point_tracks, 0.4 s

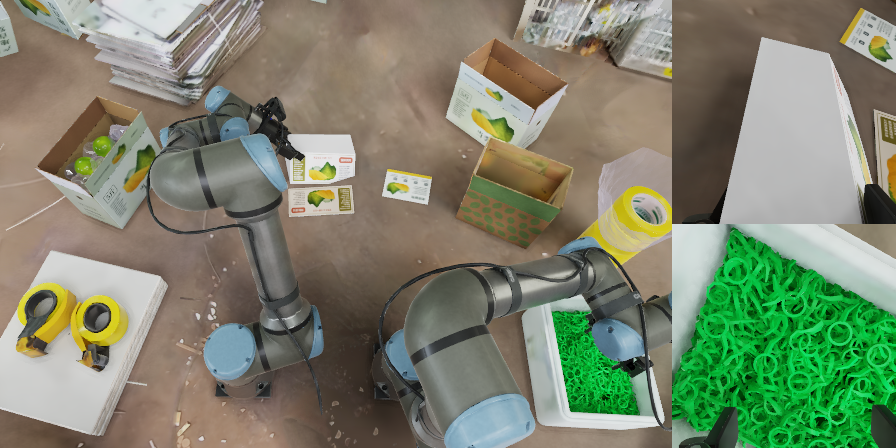R 607 285 1082, 0 47 89, 44 79 -42, 87. L -113 -231 1474, 70 34 63, 25 71 -66, 77. Camera 1269, -1 -46 -89
0: (630.1, 335.1, 0.976)
1: (585.6, 327.9, 1.105)
2: (617.2, 370.2, 1.060)
10: (269.4, 132.0, 1.399)
11: (302.8, 159.5, 1.442)
12: (296.6, 140.6, 1.506)

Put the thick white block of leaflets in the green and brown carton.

0: (630.1, 335.1, 0.976)
1: (585.5, 327.8, 1.105)
2: (617.2, 370.3, 1.060)
10: (276.4, 120.8, 1.365)
11: (304.5, 148.9, 1.431)
12: (299.9, 137.5, 1.469)
